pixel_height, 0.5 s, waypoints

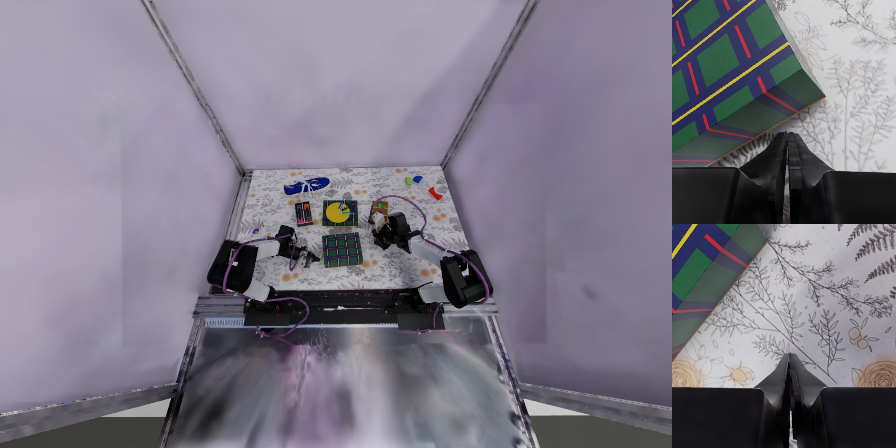R 162 916 437, -53 74 41, 67 7 74, 0. L -100 925 358, 89 42 -15, -32 38 -87, 0. Camera 958, -2 86 50, 100 2 0

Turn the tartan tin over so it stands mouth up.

R372246048530451518500
